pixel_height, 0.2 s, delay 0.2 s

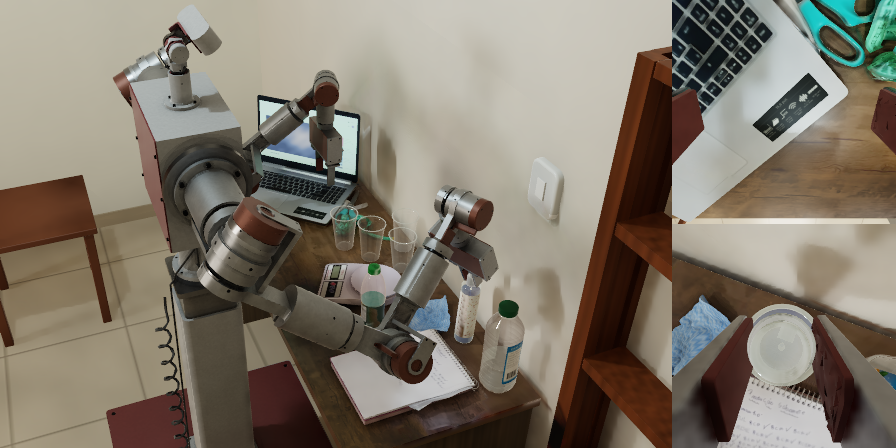R 320 1142 1446, 31 91 28, 68 0 -74, 26. L -33 1195 2011, -1 100 -1, 38 0 -93, 84. Camera 1335, 0 56 83, 100 0 0

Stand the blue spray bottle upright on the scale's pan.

R460252245501489499489 L325174140
